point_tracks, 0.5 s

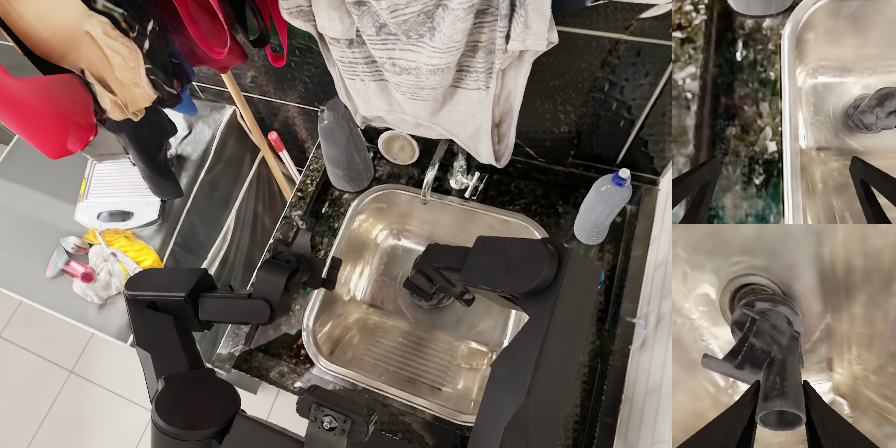R 200 135 1138, 7 34 94, -59 78 -23, 32. L -39 71 1067, 39 -16 91, 90 28 -34, 99. Camera 1029, -19 -43 -88
0: (429.9, 270.5, 1.025)
1: (430.5, 274.6, 1.144)
2: (418.1, 293.0, 1.132)
10: (291.0, 271.2, 0.958)
11: (342.8, 265.7, 1.047)
12: (293.3, 248.9, 1.087)

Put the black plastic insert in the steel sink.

0: (426.3, 273.5, 1.034)
1: (422.7, 283.2, 1.149)
2: (418.2, 290.3, 1.144)
